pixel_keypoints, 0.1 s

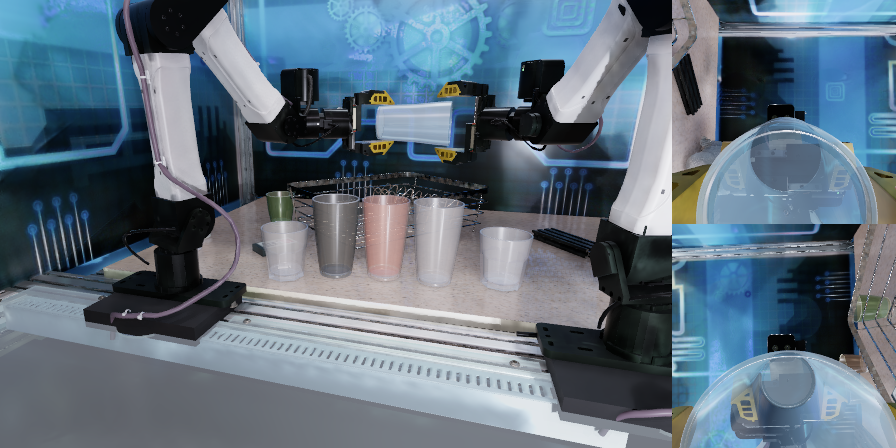R 204 -195 814, -74 -17 65, 0 97 26, 92. L 105 -201 842, 98 -6 21, 0 -96 -26, 68. Camera 294, 0 -96 -27

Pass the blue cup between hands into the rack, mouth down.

R678353492617303492613397493 L490351502548331507548368495
